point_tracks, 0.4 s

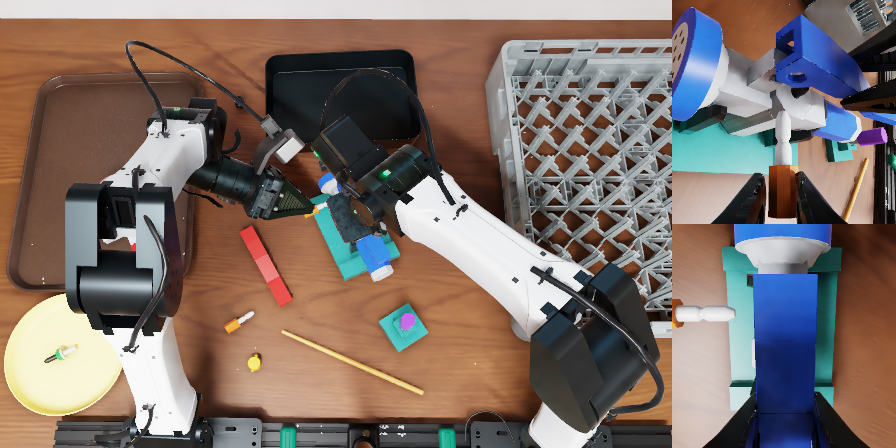R 37 -15 831, -10 10 99, 91 -40 13, 23. L -48 -28 854, 86 31 41, 29 36 -88, 13. Camera 898, 0 -34 -94
0: (374.7, 202.9, 0.712)
1: (348.0, 219.8, 0.828)
2: (374.1, 208.3, 0.834)
10: (230.7, 178.5, 0.805)
11: (307.3, 209.2, 0.840)
12: (301.9, 201.9, 0.869)

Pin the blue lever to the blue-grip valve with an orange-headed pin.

0: (374.9, 203.4, 0.713)
1: (351.4, 219.0, 0.830)
2: (371.2, 210.4, 0.834)
10: (230.8, 178.4, 0.805)
11: (306.2, 207.7, 0.846)
12: (303.0, 203.3, 0.863)
